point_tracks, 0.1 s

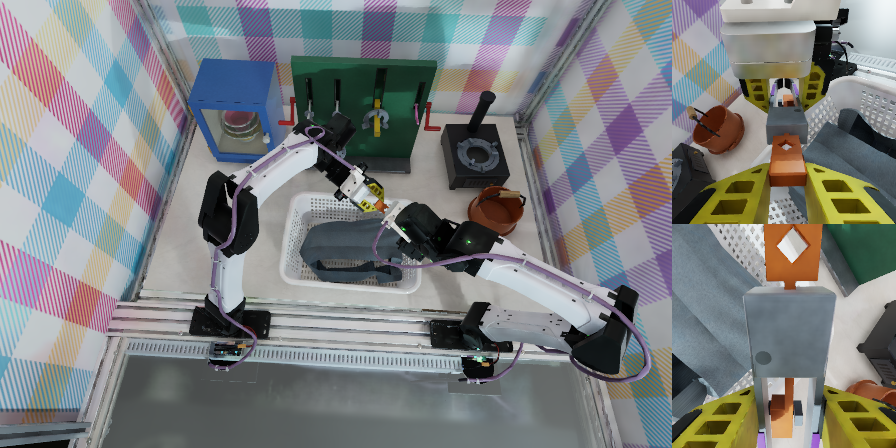R 178 16 847, -11 -19 98, 60 -80 -8, 34. L 95 -49 837, 77 61 16, -63 77 9, 20. Camera 944, 0 -46 -89
0: (430.0, 243.0, 0.730)
1: (404.4, 239.9, 0.850)
2: (418.5, 221.8, 0.845)
10: (337.0, 170.1, 0.817)
11: (371.2, 209.5, 0.839)
12: (382.1, 196.3, 0.835)

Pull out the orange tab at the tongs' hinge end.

0: (429.8, 242.9, 0.731)
1: (408.9, 234.8, 0.849)
2: (414.0, 228.0, 0.847)
10: (335.6, 169.7, 0.818)
11: (372.8, 205.7, 0.837)
12: (378.3, 199.0, 0.835)
